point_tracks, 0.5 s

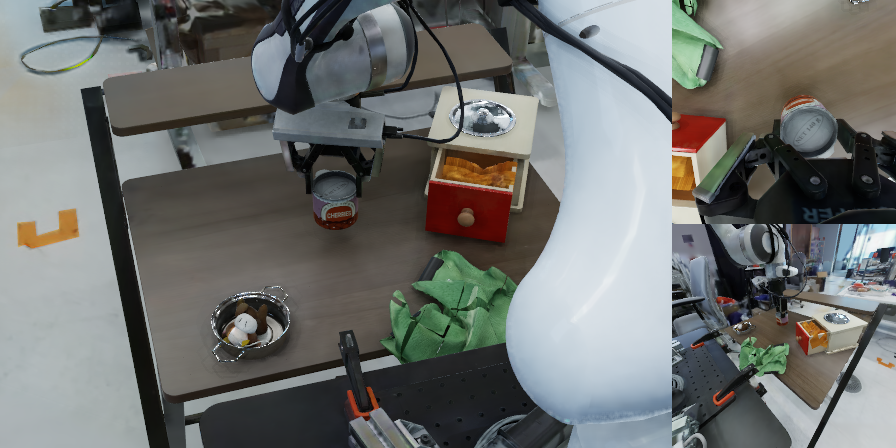R -2 -49 1306, 2 76 65, -99 -7 11, 66. Camera 898, 0 -76 -65
0: (332.5, 116.3, 1.227)
1: (365.5, 190.6, 1.301)
2: (303.9, 186.6, 1.310)

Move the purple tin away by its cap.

0: (340.5, 139.3, 1.245)
1: (370.3, 214.2, 1.316)
2: (310.3, 205.3, 1.331)
